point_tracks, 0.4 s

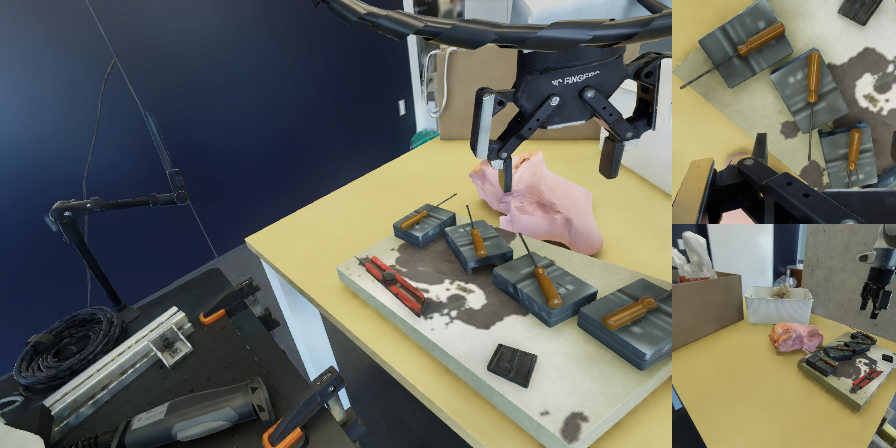R 221 -41 331, 25 83 50, -96 12 27, 87. Camera 377, -22 -84 -49
0: (566.1, 55.4, 0.272)
1: (615.8, 175.7, 0.317)
2: (496.4, 191.8, 0.346)

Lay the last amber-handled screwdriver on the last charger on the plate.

0: (537.7, -45.2, 0.249)
1: (593.6, 102.9, 0.293)
2: (466.4, 123.6, 0.322)
